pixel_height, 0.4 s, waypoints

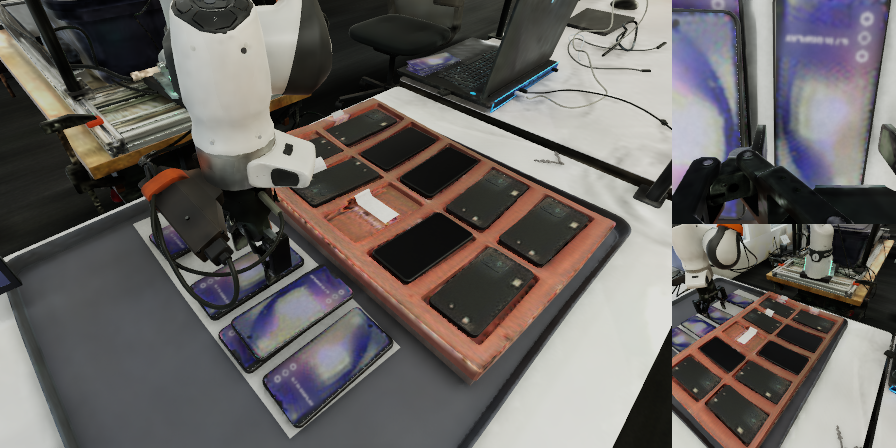R -110 437 370, -1 100 -1, -67 0 74, 80. Camera 466, 1 69 72, 100 -2 0

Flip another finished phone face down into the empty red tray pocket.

R217204060462497541507
